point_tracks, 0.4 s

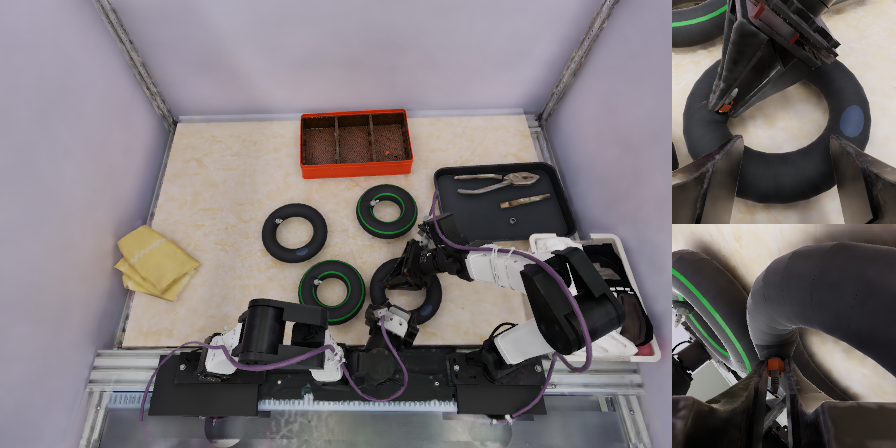R 130 139 984, -65 23 72, 69 57 44, 13. L 147 196 943, 48 -73 49, 88 40 -27, 65. Camera 979, -4 -48 -88
0: (430.9, 274.6, 0.897)
1: (385.7, 278.1, 0.977)
2: (394.3, 285.0, 0.991)
10: (377.3, 354.8, 0.884)
11: (416.8, 317.4, 0.931)
12: (382.9, 300.7, 0.954)

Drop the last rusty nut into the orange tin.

0: (430.5, 273.8, 0.894)
1: (386.9, 280.7, 0.975)
2: (392.5, 280.8, 0.988)
10: (370.3, 357.0, 0.902)
11: (409.2, 322.4, 0.957)
12: (377.0, 304.3, 0.974)
